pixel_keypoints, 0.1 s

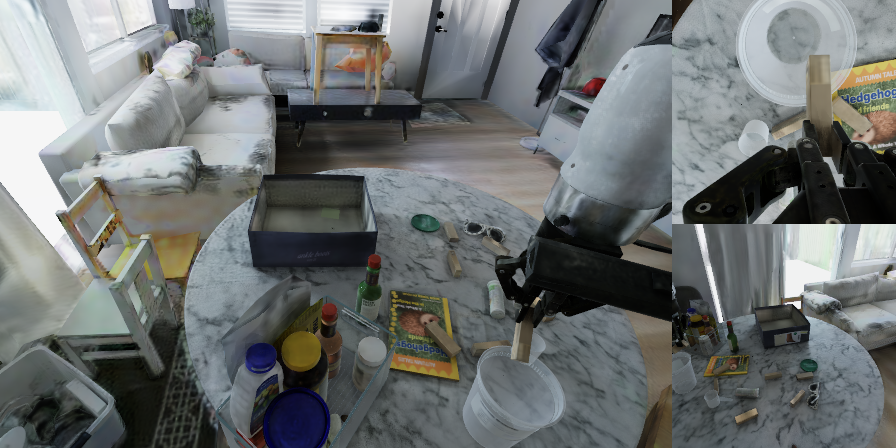R 269 127 454, 0 78 63, -92 -24 30, 15. Camera 586, 5 -79 -61

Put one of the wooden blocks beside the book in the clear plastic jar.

R746572445708659475692651464
